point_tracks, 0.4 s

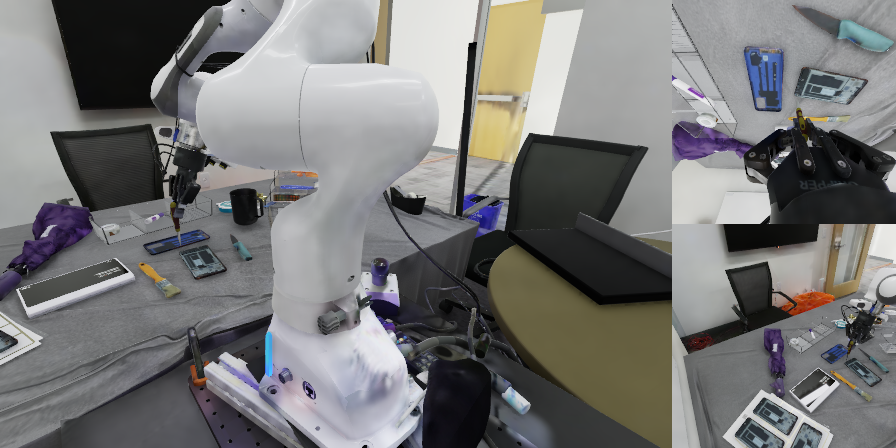R -408 -32 889, -27 96 9, 71 26 -66, 18. Camera 433, 0 -92 -38
0: (188.4, 166.3, 0.878)
1: (174.4, 210.0, 0.901)
2: (180.3, 213.5, 0.876)

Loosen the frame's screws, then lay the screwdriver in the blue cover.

0: (189.0, 167.5, 0.861)
1: (176.9, 211.4, 0.891)
2: (177.9, 213.8, 0.875)
